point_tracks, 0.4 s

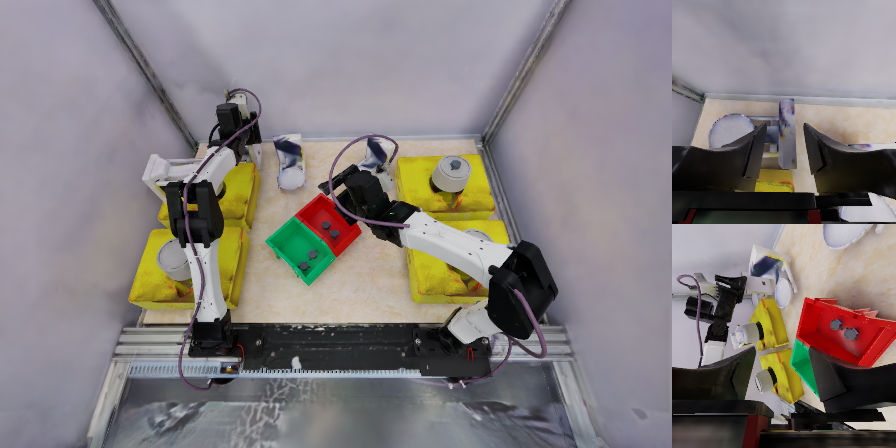R -11 -75 789, -37 -43 83, 51 65 56, 81. L -304 -319 1013, -5 -60 80, 100 -5 3, 55. Camera 857, -3 -49 -87
0: (350.2, 213.7, 0.690)
1: (321.9, 182.6, 0.760)
2: (341.4, 208.8, 0.817)
10: (241.5, 145.5, 0.917)
11: (259.3, 131.9, 1.014)
12: (237.8, 132.8, 1.012)

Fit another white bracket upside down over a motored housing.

0: (357.0, 209.1, 0.657)
1: (332.3, 159.0, 0.673)
2: (335.4, 186.7, 0.760)
10: (242.9, 147.5, 0.927)
11: (260.6, 134.4, 1.026)
12: (239.4, 135.3, 1.023)
